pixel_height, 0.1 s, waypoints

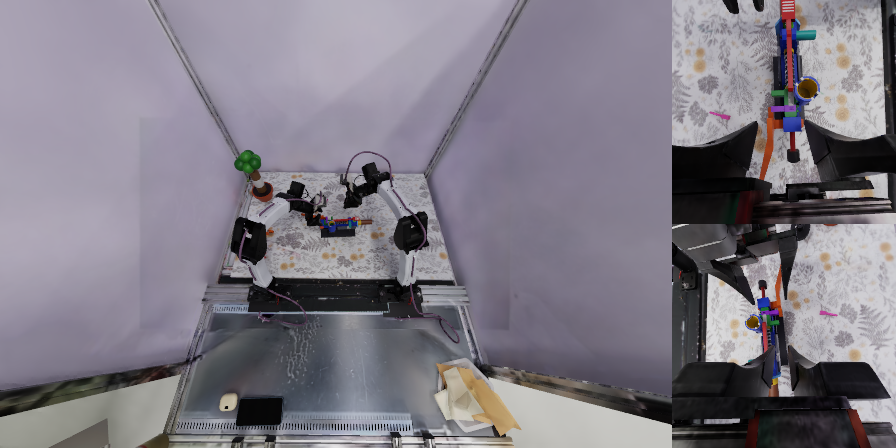R 45 782 562, -83 56 -1, 6 11 99, 24. L -75 848 530, 81 59 5, 5 2 -100, 75. Camera 972, 0 87 50, 100 0 0

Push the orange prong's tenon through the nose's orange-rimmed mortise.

R345204190499500500499 L321220104497500500501
